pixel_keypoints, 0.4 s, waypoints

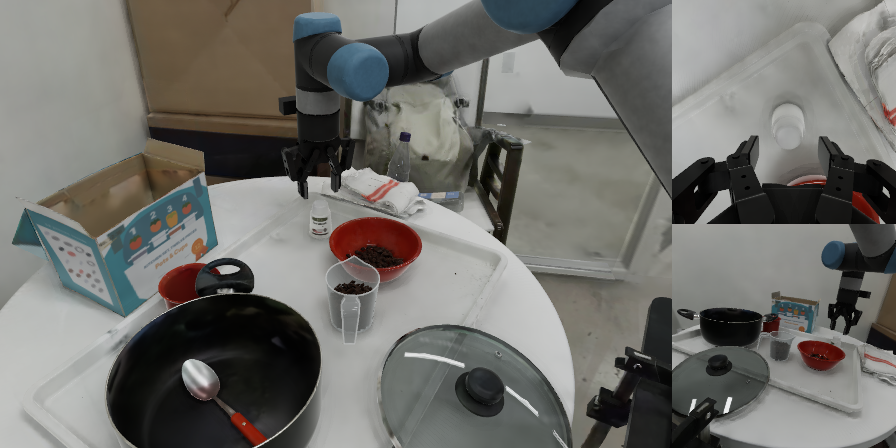R -31 -70 909, 0 84 55, 90 -23 36, 54. Camera 544, 0 -84 -55

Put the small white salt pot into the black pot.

R484381520466473518503459520
